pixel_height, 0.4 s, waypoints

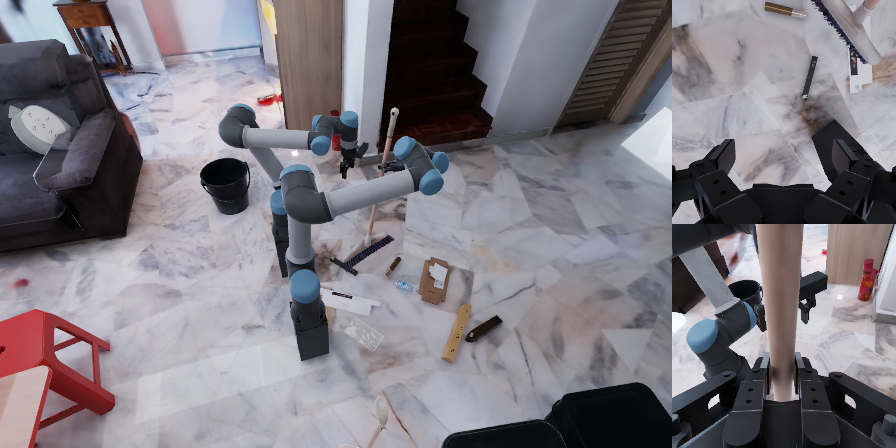R 196 857 1136, -54 53 65, 81 12 58, 18. L 58 1030 1320, 0 100 1, -42 1 -91, 85. Camera 1653, 0 73 69, 100 0 0

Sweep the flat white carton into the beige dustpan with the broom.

R384166798500502500482 L358188567464523490500
